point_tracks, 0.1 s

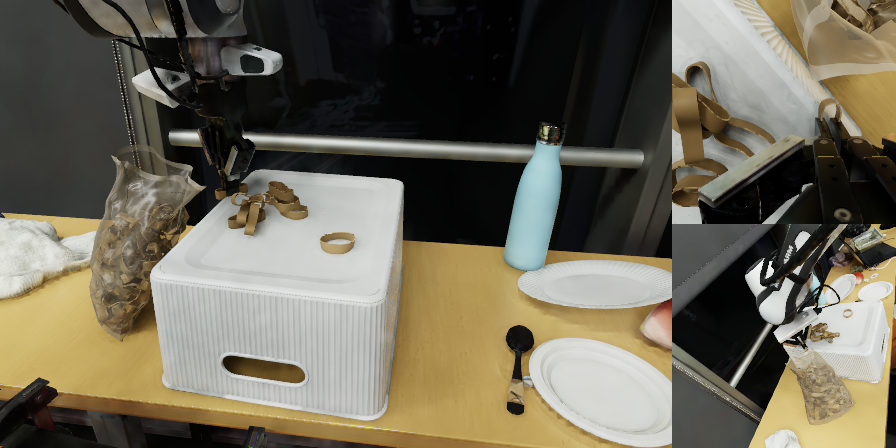R -164 -59 714, -1 89 45, -63 -35 70, 6. Camera 443, 1 -89 -45
0: (222.2, 108.2, 0.660)
1: (234.3, 188.7, 0.705)
2: (226.3, 183.7, 0.723)

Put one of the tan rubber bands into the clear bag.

0: (221.3, 100.8, 0.654)
1: (232.3, 181.9, 0.700)
2: (226.2, 178.1, 0.714)
